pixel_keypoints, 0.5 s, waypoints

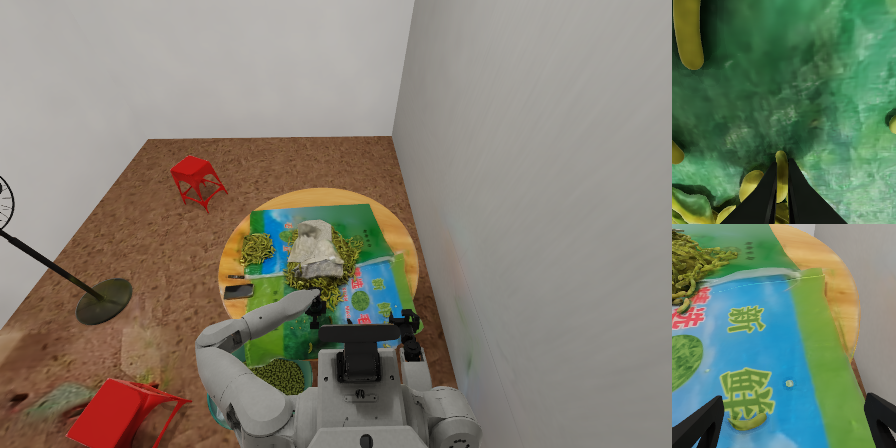R 306 418 1272, 1 -46 89, 100 -3 -3, 89. L -97 462 1386, 1 65 76, -100 0 1, 7. Camera 1370, 0 -64 -76

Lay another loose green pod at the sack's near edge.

R570663500554633500575632500 L480617480480632482482632482
